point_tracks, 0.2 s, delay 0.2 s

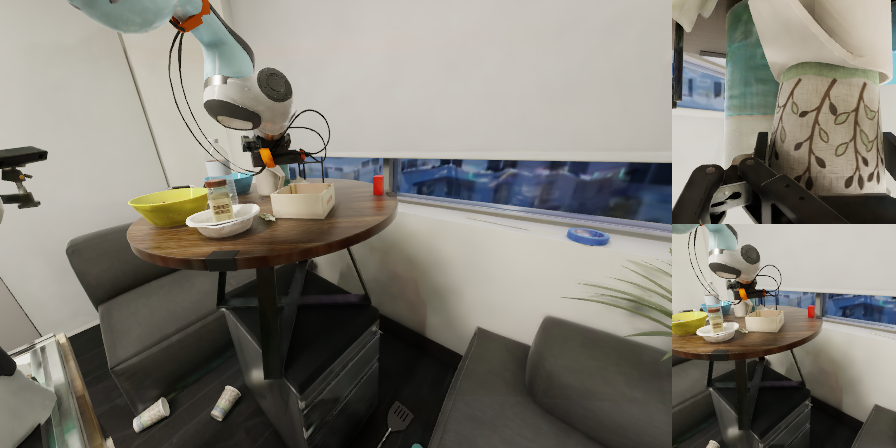R -238 -244 769, -34 9 94, -92 20 -35, 80. Camera 190, -5 -93 -36
0: (267.5, 135.8, 0.657)
1: (280.3, 150.6, 0.787)
2: (249.8, 153.1, 0.752)

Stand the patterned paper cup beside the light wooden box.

0: (261.3, 105.8, 0.623)
1: (275.6, 127.8, 0.753)
2: (243.3, 128.9, 0.716)
